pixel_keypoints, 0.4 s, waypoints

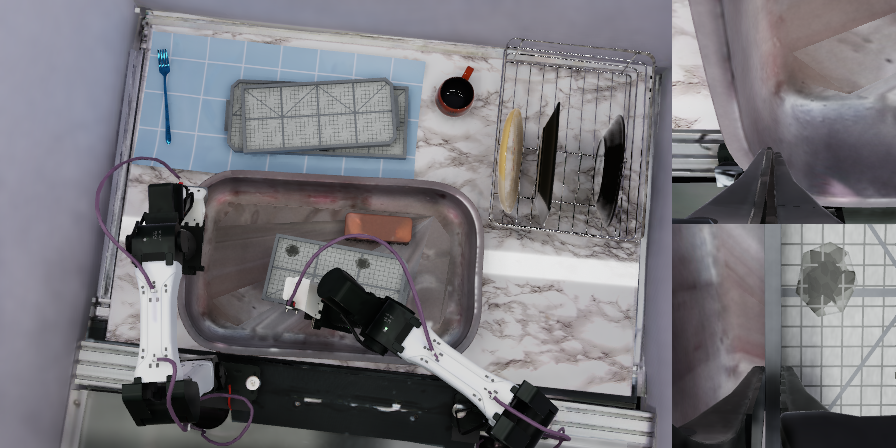R -22 164 1348, -62 2 79, 20 -96 18, 7. L -276 77 1339, 2 6 100, 100 7 -2, 0. Camera 1505, 0 -14 -99

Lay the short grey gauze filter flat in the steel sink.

R519635551476640542477625541
